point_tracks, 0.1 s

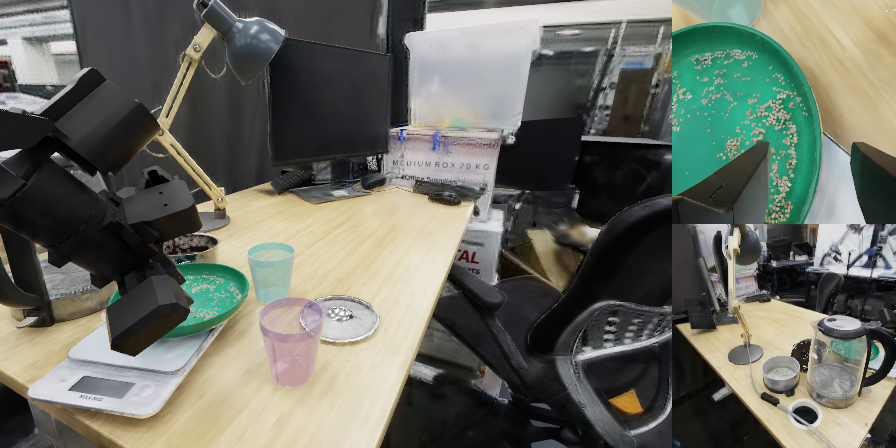R -177 74 403, 29 55 78, 52 59 -61, 30. Camera 316, 3 -94 -33
0: (90.7, 233.3, 0.309)
1: (173.6, 274.4, 0.418)
2: (184.8, 306.0, 0.387)

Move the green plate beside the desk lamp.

0: (107.8, 254.9, 0.326)
1: (183.4, 289.1, 0.435)
2: (194.8, 320.6, 0.404)
